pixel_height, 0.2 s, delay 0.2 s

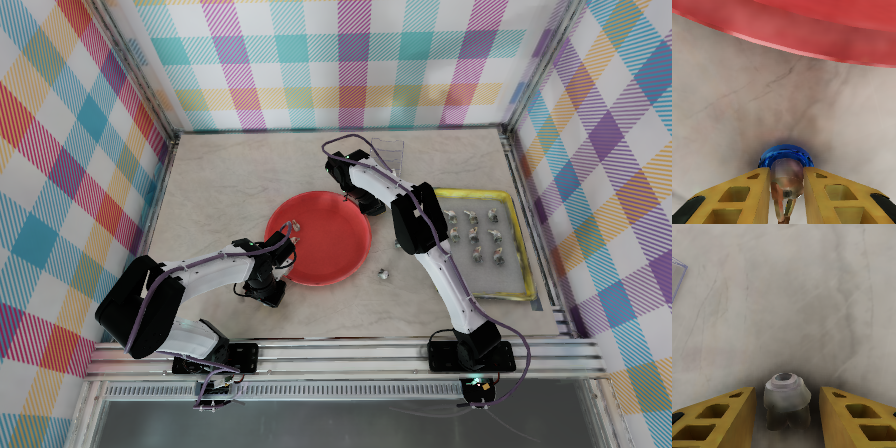R 109 929 616, 48 85 22, 23 12 -97, 33. L -193 928 318, -1 100 -1, 91 0 -42, 17. Camera 946, -2 86 50, 100 2 0

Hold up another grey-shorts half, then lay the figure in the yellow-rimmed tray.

R378201019501500501467 L270299016499500501483
